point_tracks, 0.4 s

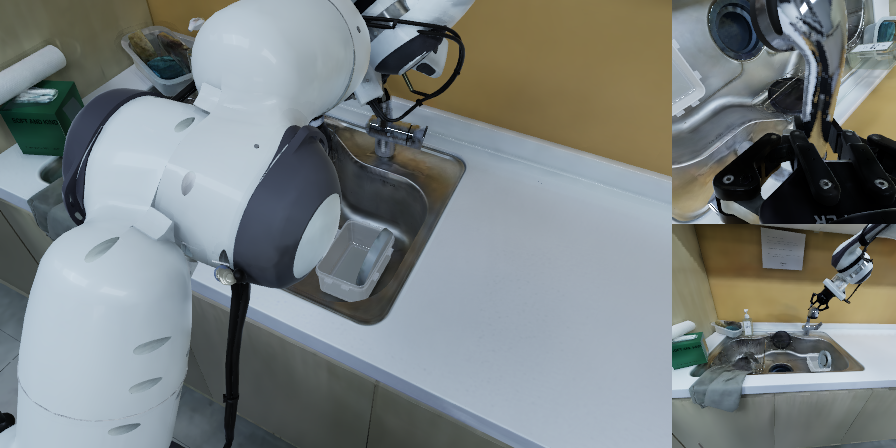R 19 -252 950, -41 20 89, -44 -90 0, 29. Camera 1051, 0 -67 -74
0: (377.8, 56.0, 0.843)
1: (352.1, 99.8, 0.950)
2: (340.3, 76.0, 0.949)

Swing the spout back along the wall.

0: (344.8, 48.3, 0.860)
1: (331.2, 78.7, 0.977)
2: (329.7, 68.4, 0.978)
